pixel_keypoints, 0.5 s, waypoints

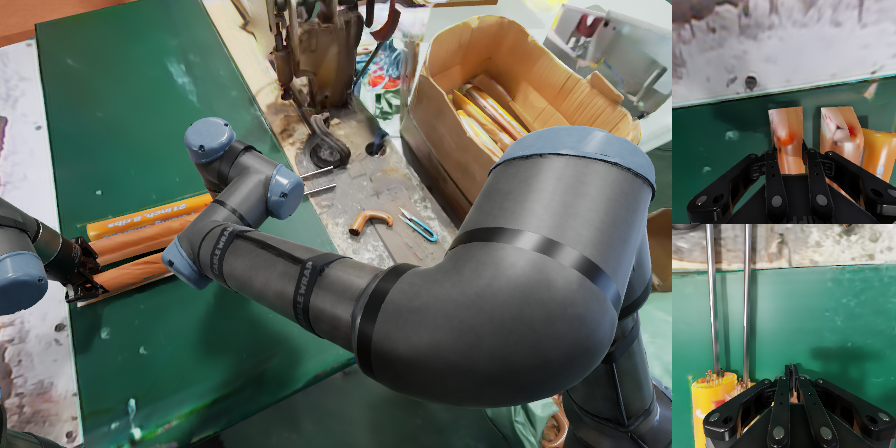R -190 23 822, 1 50 87, 41 79 -46, 9. L -490 124 764, 8 48 87, -32 -82 48, 36. Camera 1080, 0 -50 -86

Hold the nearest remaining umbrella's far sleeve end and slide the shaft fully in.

R402470491410496503419533481 L227555501269581490270594512
